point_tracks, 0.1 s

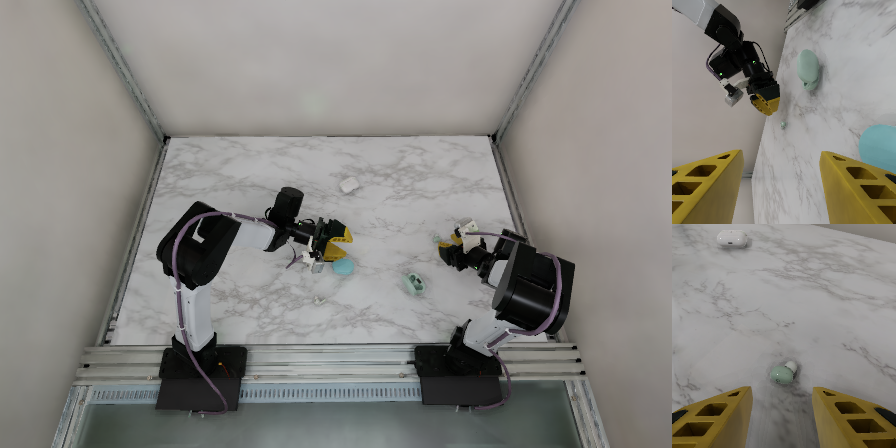R 311 48 1027, -47 -37 80, 84 -48 26, 42. L 27 58 950, 95 31 7, -27 68 68, 52. Camera 951, 1 -51 -86
0: (481.2, 260.7, 0.930)
1: (439.1, 246.7, 1.019)
2: (455.8, 235.8, 1.035)
10: (302.2, 232.3, 0.941)
11: (342.6, 255.2, 0.974)
12: (350.8, 237.5, 0.925)

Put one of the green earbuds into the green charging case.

0: (479.8, 260.8, 0.934)
1: (438.3, 246.7, 1.023)
2: (454.9, 236.1, 1.038)
10: (302.2, 232.4, 0.941)
11: (342.6, 255.3, 0.974)
12: (350.7, 237.6, 0.926)
